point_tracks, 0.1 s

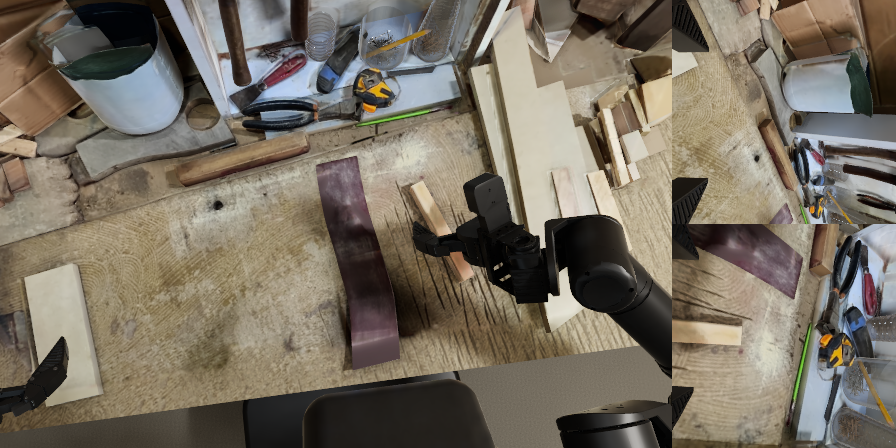R 185 -23 954, -34 -31 89, 88 -44 19, 108. L -427 141 754, 22 -61 76, 97 25 -8, 108. Camera 993, 0 -26 -96
0: (477.5, 232.7, 0.847)
1: (408.6, 227.1, 0.942)
2: (468.5, 196.1, 0.966)
10: (-27.3, 395.2, 0.662)
11: (76.9, 334.8, 0.749)
12: (-6.1, 311.3, 0.759)

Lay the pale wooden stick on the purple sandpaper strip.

0: (477.8, 240.5, 0.856)
1: (412.6, 236.5, 0.957)
2: (473.1, 206.7, 0.976)
